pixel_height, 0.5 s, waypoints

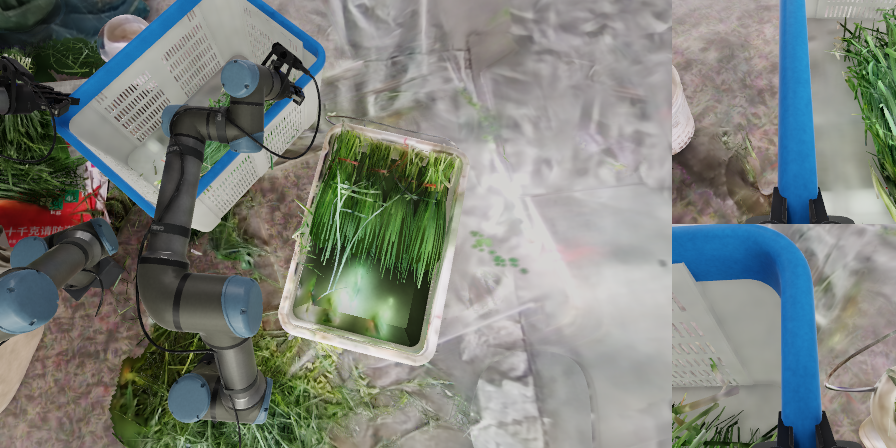R -112 1016 617, 31 84 44, 77 5 -64, 14. L -723 1008 579, 43 79 44, 76 -5 -65, 14. Camera 1537, 0 98 22, 100 0 0

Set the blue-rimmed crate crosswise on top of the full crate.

R294079672500504500487 L034083678501504500486
